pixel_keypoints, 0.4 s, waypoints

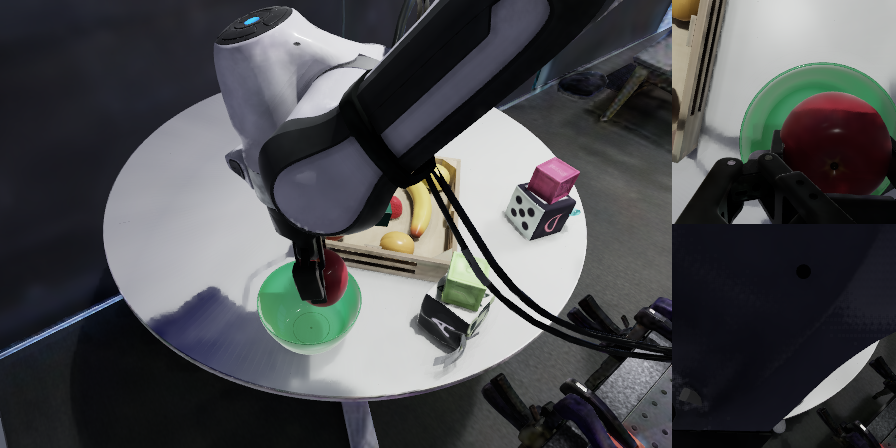R -22 74 606, 15 69 71, 0 71 -70, 71. Camera 613, 1 -71 -71

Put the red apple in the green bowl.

R469548594485604557485647608
